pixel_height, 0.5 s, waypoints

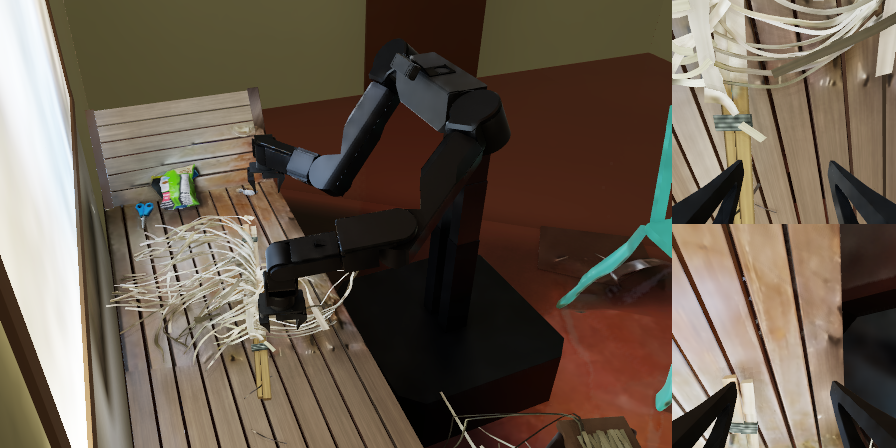R -228 1102 1809, 0 100 0, 99 0 14, 72. L -126 1065 1124, -2 99 14, 99 0 15, 63. Base. Camera 1216, 0 56 83, 100 0 0

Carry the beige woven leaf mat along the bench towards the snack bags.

R267190114500500500499 L283326151500500500501 B523510503
